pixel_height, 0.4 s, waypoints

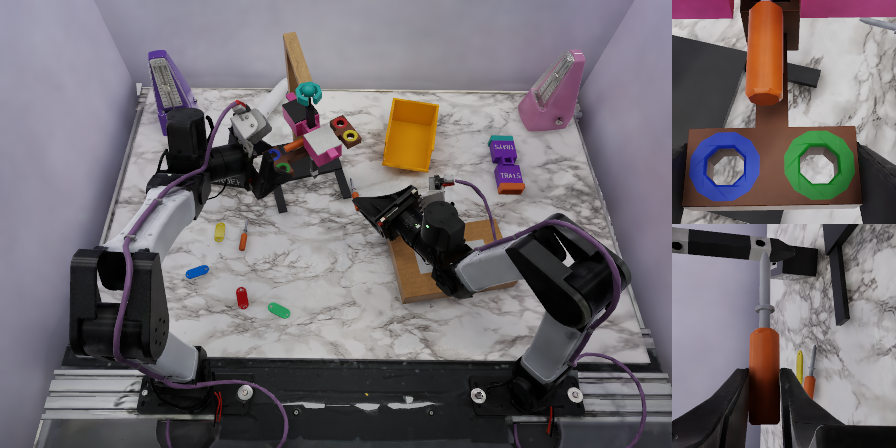R 64 816 520, -59 14 80, 27 96 4, 13. L -101 746 566, 82 29 50, 52 2 -85, 70. Camera 936, 1 87 50, 100 -1 0

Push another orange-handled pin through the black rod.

R358199138501479498487 L278162190500500500488
